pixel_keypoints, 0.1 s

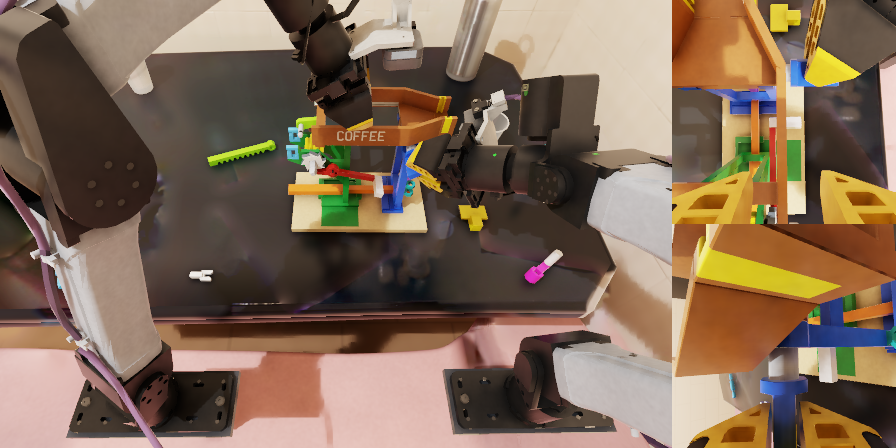R 117 -86 521, -71 -16 69, 55 49 68, 10. L 38 -149 478, 50 50 71, -1 82 -57, 29. Camera 547, 0 -57 -82

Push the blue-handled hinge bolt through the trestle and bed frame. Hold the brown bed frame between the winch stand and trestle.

R663414511578403520583416507 L480214500529353497528314503
